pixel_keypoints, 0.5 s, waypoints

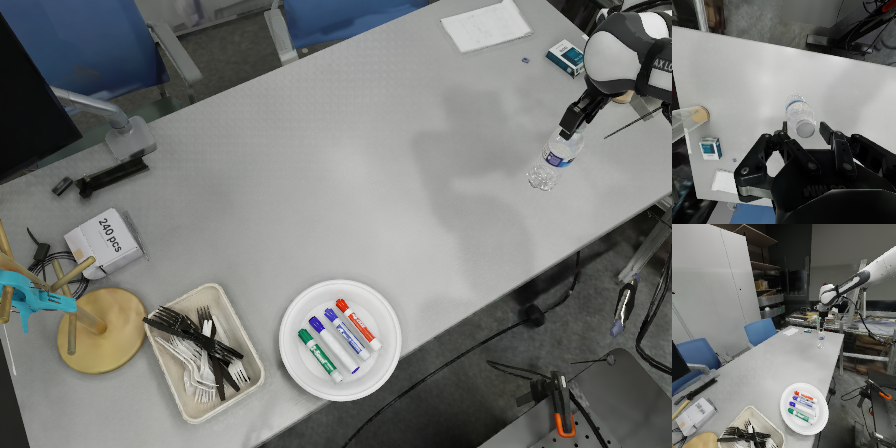R 453 -184 937, 0 47 88, -77 56 -30, 60. Camera 934, 0 -47 -89

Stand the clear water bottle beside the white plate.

R769286498743350489735358508
